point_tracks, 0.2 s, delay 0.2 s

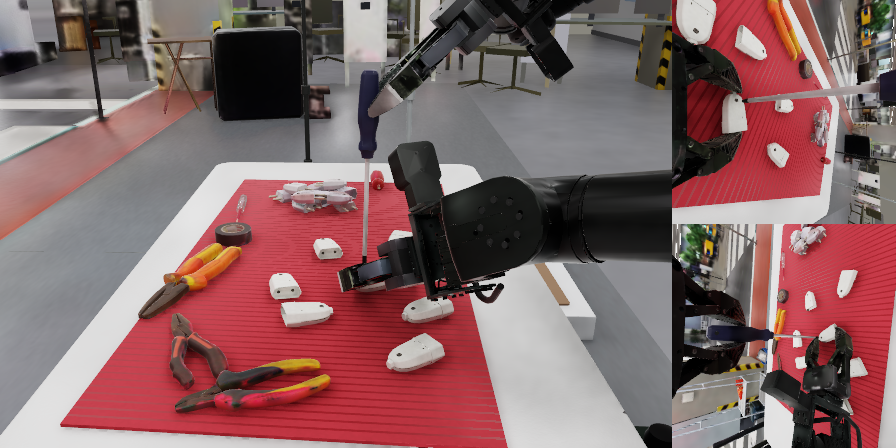R 46 -145 760, -71 65 28, -3 36 -93, 26. L 49 76 859, -33 23 92, 92 -14 36, 61. Camera 395, 0 -93 -36
0: (448.0, 34.1, 0.727)
1: (373.1, 102.4, 0.781)
2: (373.9, 109.3, 0.739)
10: (409.0, 264.1, 0.749)
11: (397.3, 273.8, 0.873)
12: (344.6, 283.6, 0.844)

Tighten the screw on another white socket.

0: (444.0, 4.1, 0.736)
1: (370.3, 76.9, 0.759)
2: (374.6, 79.3, 0.741)
10: (409.3, 255.3, 0.744)
11: (405.8, 265.2, 0.873)
12: (336.2, 277.9, 0.835)
